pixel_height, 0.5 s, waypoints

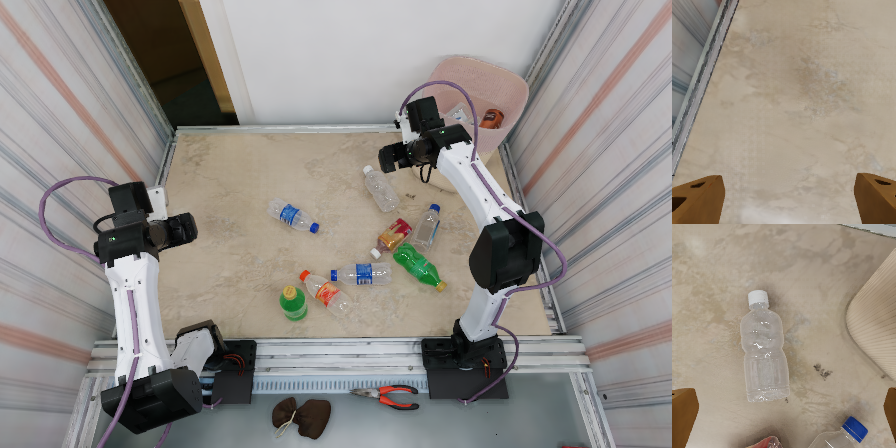R 172 740 619, -13 83 55, 96 -4 28, 92. L -379 725 394, -17 83 53, 95 0 30, 63. Camera 962, -1 87 49, 100 1 0

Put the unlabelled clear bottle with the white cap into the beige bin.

R390173146490488500501 L171231237500500500501
